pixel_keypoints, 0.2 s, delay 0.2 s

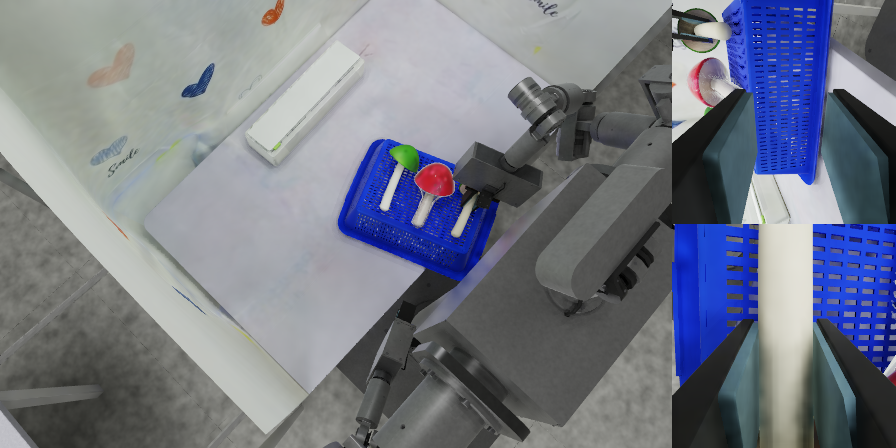R 295 -50 1143, -28 44 85, -92 -38 -10, 18. L 146 187 1094, 37 -69 62, -16 61 77, 28. Camera 1234, 0 -27 -96

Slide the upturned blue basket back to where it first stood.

R663428507643477507623463505 L552707502566644504572625499
